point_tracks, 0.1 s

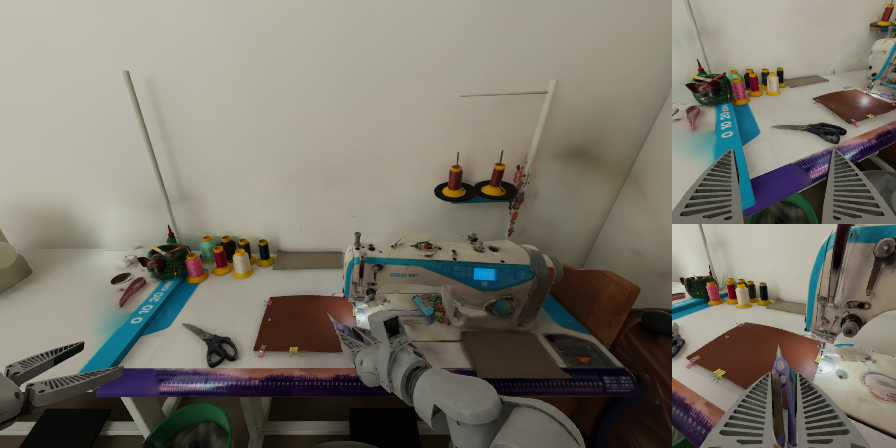R 32 261 637, -40 6 91, 89 -20 41, 29. L -466 264 527, 37 5 93, 91 18 -37, 119. Base. Camera 582, 0 -89 -45
0: (377.4, 354.1, 0.528)
1: (340.5, 338.9, 0.627)
2: (358.5, 331.4, 0.647)
10: (3.6, 391.7, 0.416)
11: (118.3, 373.4, 0.501)
12: (76.7, 347.1, 0.553)
base: (0.000, 0.000, 0.000)

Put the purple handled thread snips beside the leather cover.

0: (371.4, 352.3, 0.532)
1: (340.9, 335.6, 0.637)
2: (348.3, 332.5, 0.645)
10: (3.5, 391.7, 0.416)
11: (118.4, 373.5, 0.501)
12: (76.5, 347.1, 0.553)
